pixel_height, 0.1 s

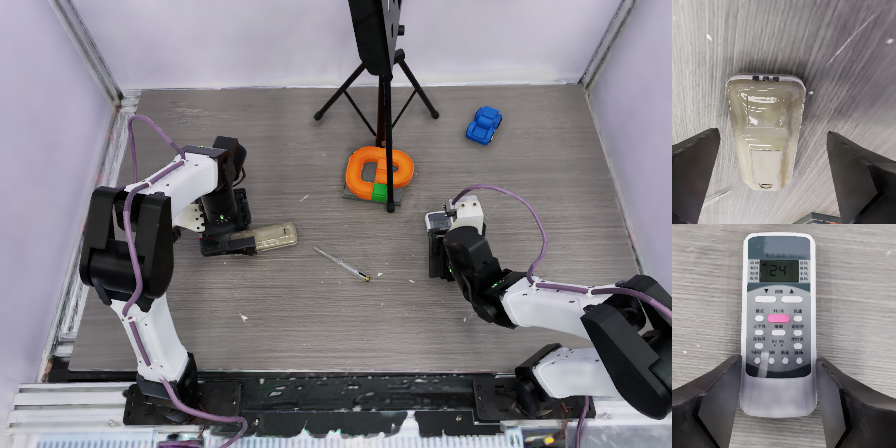R 196 927 457, -8 58 81, 99 -1 11, 54. L -210 927 502, -8 100 -2, -25 0 97, 79. Camera 958, -2 87 49, 100 3 0

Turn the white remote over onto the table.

R446239078515489492480 L248226074513513490501
